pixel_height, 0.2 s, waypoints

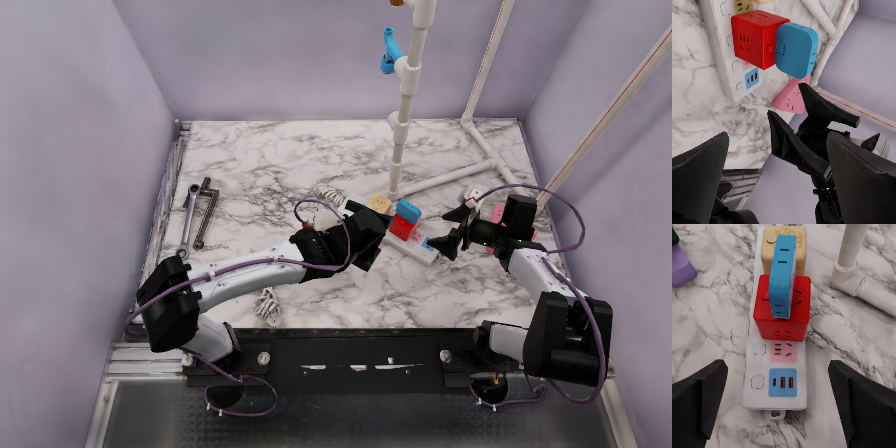R 256 840 460, -80 31 51, 55 3 84, 82. L 100 769 406, 38 62 69, 31 -79 53, 79. Camera 968, 0 87 49, 100 0 0

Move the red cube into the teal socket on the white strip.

R440227129501501499501 L381235195500500500501
